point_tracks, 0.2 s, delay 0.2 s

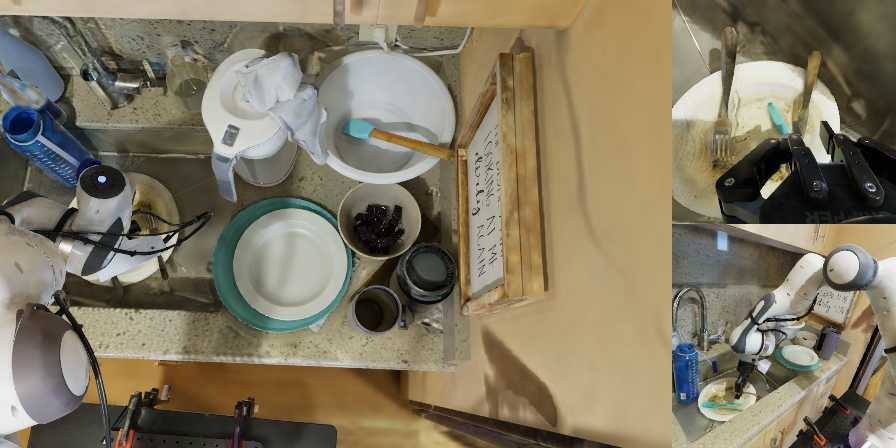R -488 61 1207, -32 39 87, -78 41 -47, 28. Camera 1276, 1 -27 -96
0: (106.4, 231.7, 1.103)
1: (119.2, 247.9, 1.218)
2: (97.4, 257.5, 1.196)

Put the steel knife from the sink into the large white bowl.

0: (105.0, 230.9, 1.120)
1: (117.1, 246.2, 1.235)
2: (95.4, 256.3, 1.212)
